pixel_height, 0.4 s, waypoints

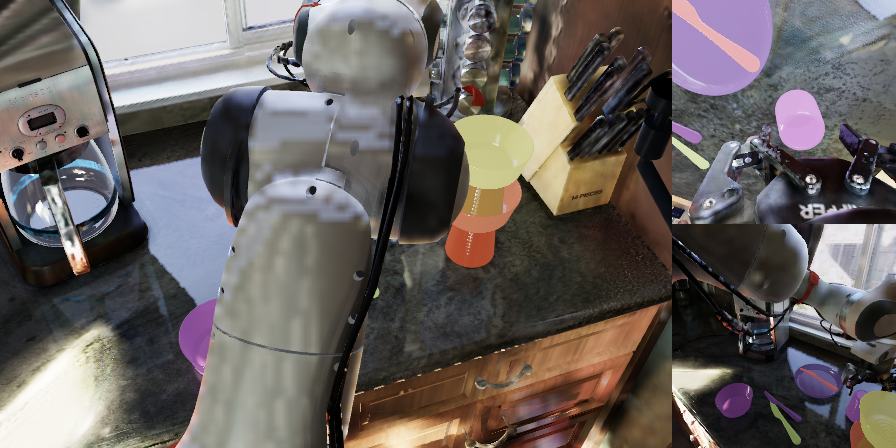R 93 777 908, 0 100 0, 68 0 73, 88. Camera 860, 0 72 69, 100 0 0

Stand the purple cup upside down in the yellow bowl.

R393166060500500500501
